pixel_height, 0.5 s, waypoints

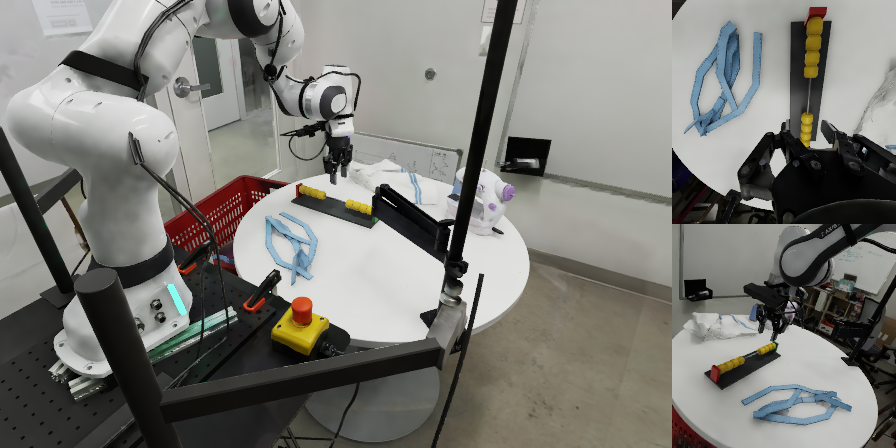R 12 547 1126, 3 100 0, 55 -1 83, 57. Camera 687, 0 54 84, 100 0 0

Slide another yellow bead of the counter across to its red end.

R351203050503498501499
